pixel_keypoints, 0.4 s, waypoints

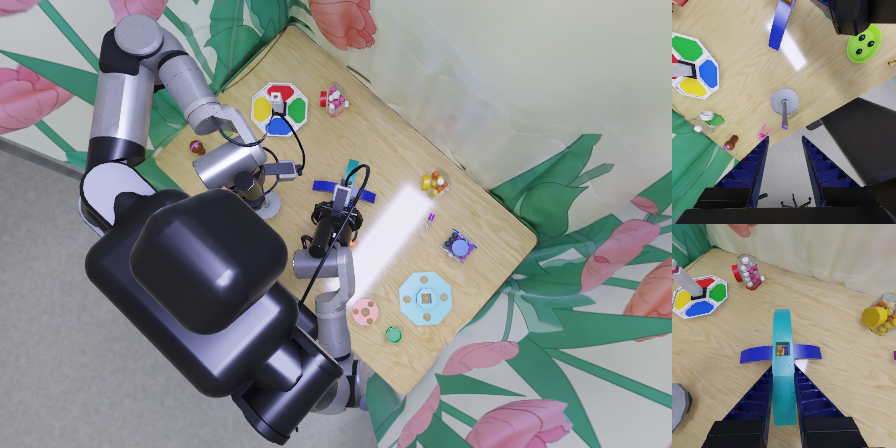R 23 -67 1164, 17 -59 79, 97 24 -2, 28. L -198 -78 1050, 0 12 99, 22 97 -12, 50. Camera 1235, 0 -13 -99

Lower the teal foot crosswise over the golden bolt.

R498497502502457502509459502 L409436500422475500417430500
